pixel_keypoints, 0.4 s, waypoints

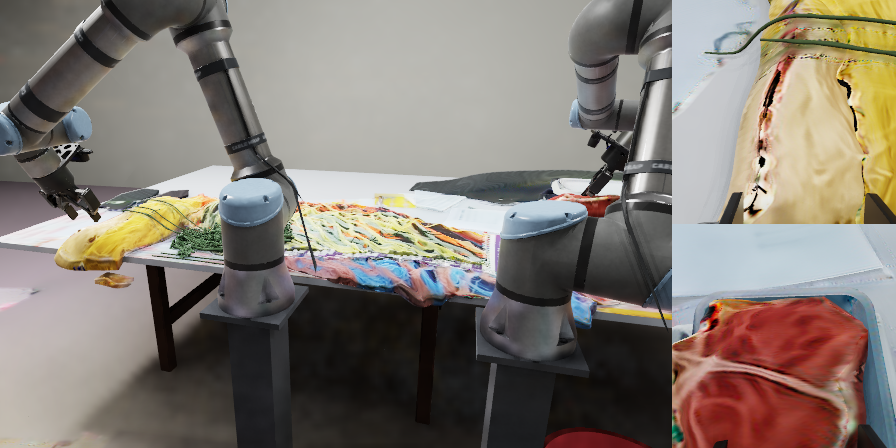R 704 -72 1267, -41 76 50, 53 -25 81, 72. L -649 -17 1157, 15 68 72, 95 9 -28, 72. Camera 425, 0 -95 -31

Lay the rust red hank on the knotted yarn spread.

R773417506743472519743466493 L225439500267492499237488501
